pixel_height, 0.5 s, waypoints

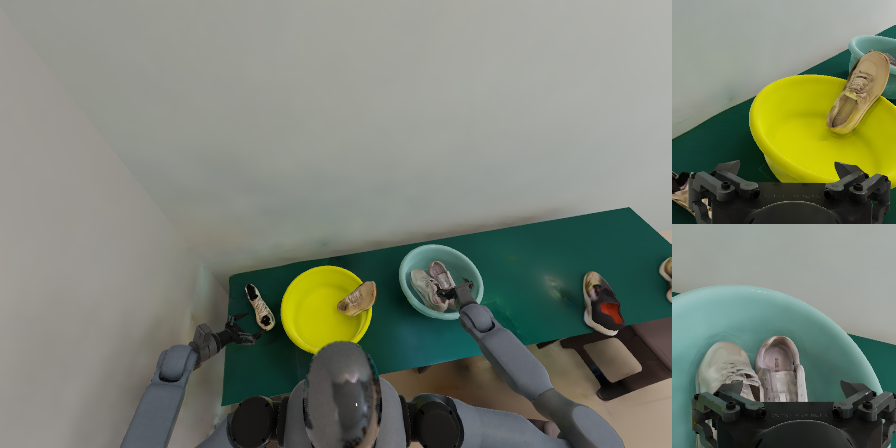R 463 1106 546, 9 63 77, 94 -32 15, 103. L -327 1047 363, 56 58 60, 77 -9 -63, 103. Camera 1304, -2 78 62, 100 3 0

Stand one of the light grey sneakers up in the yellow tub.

R449281164495511474500 L258321257500500500499
